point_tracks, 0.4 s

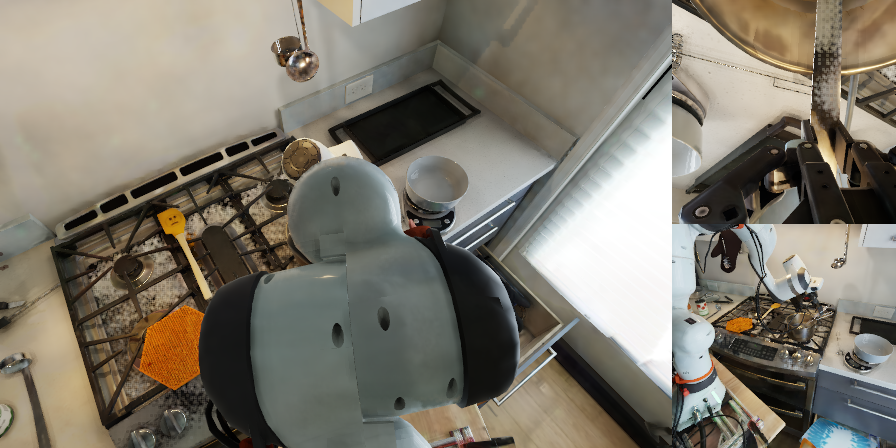R 4 -97 913, 18 2 98, -94 -29 18, 18. Camera 903, 0 -54 -84
0: (328.2, 179.0, 0.795)
1: (344.6, 187.9, 0.910)
2: (330.6, 183.8, 0.916)

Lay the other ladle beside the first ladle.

0: (330.6, 149.8, 0.732)
1: (344.3, 163.0, 0.848)
2: (336.4, 160.8, 0.852)
